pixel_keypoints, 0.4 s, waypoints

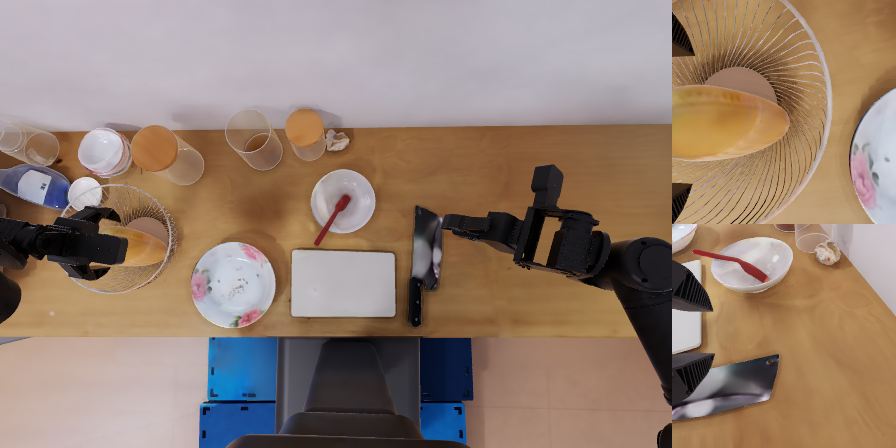R 239 4 766, -54 -11 84, 77 33 54, 35. L -478 43 800, 3 10 100, -17 98 -9, 94. Camera 917, -3 -11 -99

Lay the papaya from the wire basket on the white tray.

R672514496610497495628511499 L239526507273568506285495506
